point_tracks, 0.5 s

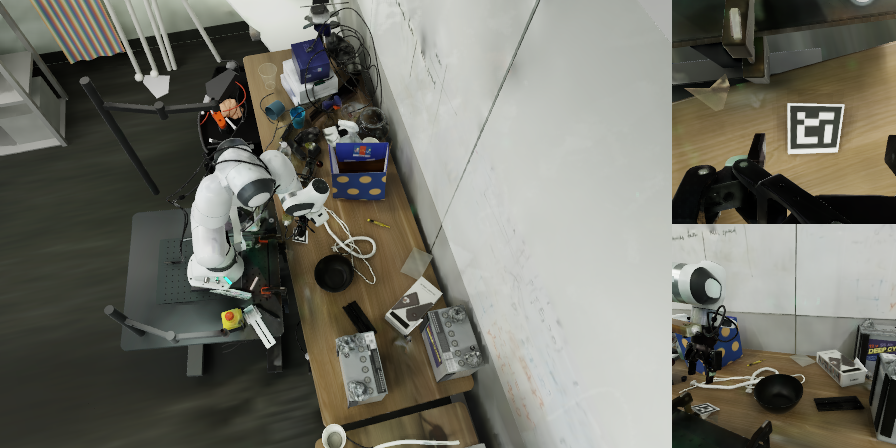R -160 6 2069, -30 42 85, 3 -89 45, 84. Camera 1980, 0 -46 -89
0: (305.4, 212.9, 1.966)
1: (297.6, 236.4, 2.045)
2: (299.3, 214.7, 2.092)

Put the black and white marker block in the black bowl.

0: (307.1, 216.2, 2.011)
1: (299.2, 239.0, 2.089)
2: (301.0, 217.8, 2.137)
